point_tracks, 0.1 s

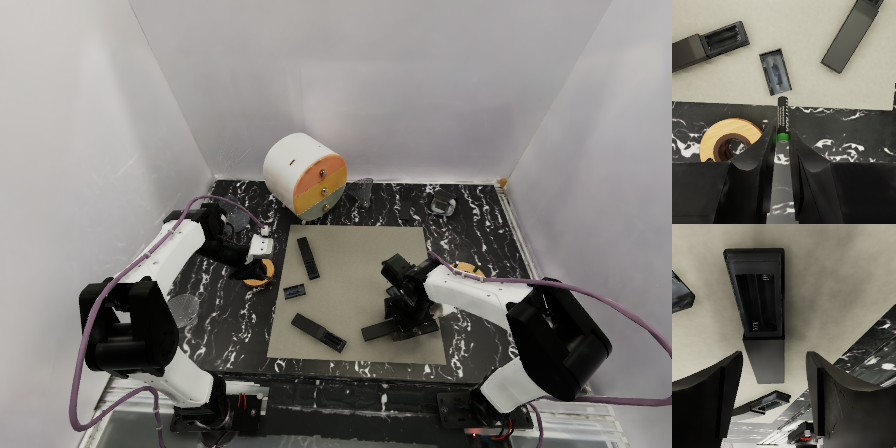R 158 274 779, 5 65 76, 26 73 -63, 56. L -193 133 769, 73 42 54, 1 79 -62, 9. Camera 817, -3 -62 -78
0: (401.0, 307.7, 0.687)
1: (390.2, 313.8, 0.803)
2: (401.2, 341.0, 0.755)
10: (219.6, 258.0, 0.704)
11: (261.7, 279.5, 0.760)
12: (263.4, 269.5, 0.778)

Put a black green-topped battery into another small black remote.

0: (399.0, 308.4, 0.695)
1: (387.8, 312.8, 0.812)
2: (398.4, 340.0, 0.766)
10: (219.6, 257.8, 0.704)
11: (262.0, 277.7, 0.763)
12: (263.1, 270.9, 0.776)
